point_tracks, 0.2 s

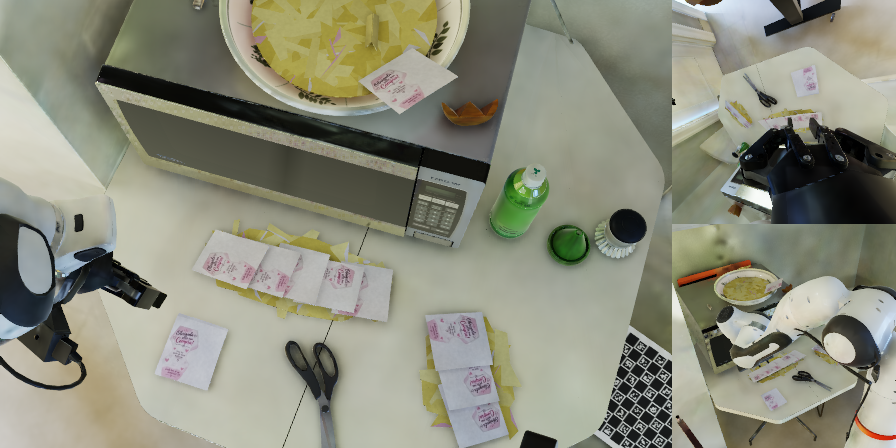R -249 89 1005, 39 35 85, -76 -39 51, 36. Camera 1218, -2 -34 -94
0: (85.5, 263.3, 0.903)
1: (160.5, 301.3, 0.990)
2: (133.2, 282.4, 1.019)

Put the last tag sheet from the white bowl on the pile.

0: (94.8, 232.1, 0.862)
1: (168.8, 280.8, 0.947)
2: (142.5, 259.5, 0.977)
